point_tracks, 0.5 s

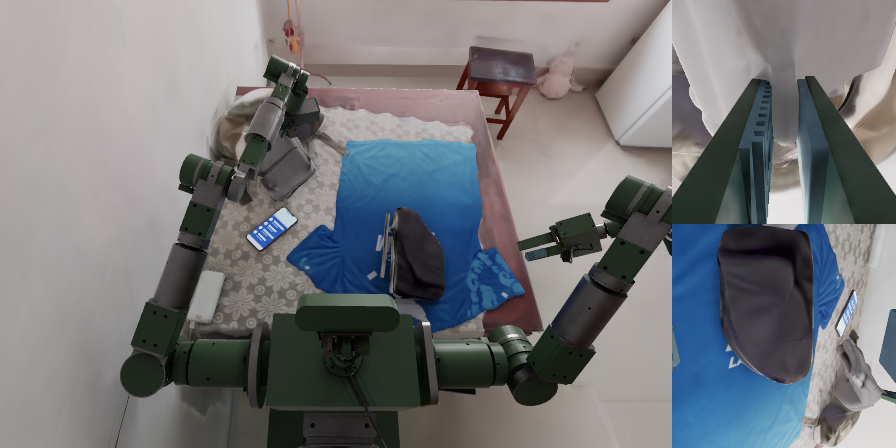R 485 68 933, -80 32 50, -59 -36 -72, 82. L -163 -286 1149, -29 19 94, -90 28 -34, 9. Camera 1073, 2 -48 -88
0: (581.9, 236.4, 0.872)
1: (532.1, 256.6, 0.969)
2: (523.2, 244.4, 0.896)
10: (290.5, 114.0, 1.036)
11: (279.2, 133.1, 1.144)
12: (288.1, 131.2, 1.154)

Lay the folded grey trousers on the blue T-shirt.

0: (581.9, 236.4, 0.872)
1: (532.1, 256.7, 0.969)
2: (523.2, 244.4, 0.896)
10: (285.1, 118.3, 0.976)
11: (275.8, 137.3, 1.086)
12: (282.3, 136.0, 1.092)
